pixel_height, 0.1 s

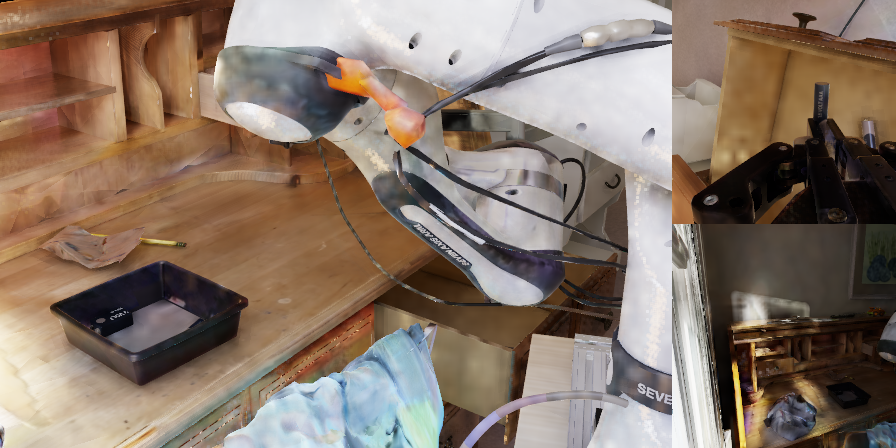R 264 556 1061, 49 67 56, -23 71 -66, 9. Camera 715, 0 40 91, 100 0 0

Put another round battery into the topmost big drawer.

R510301126478492512491
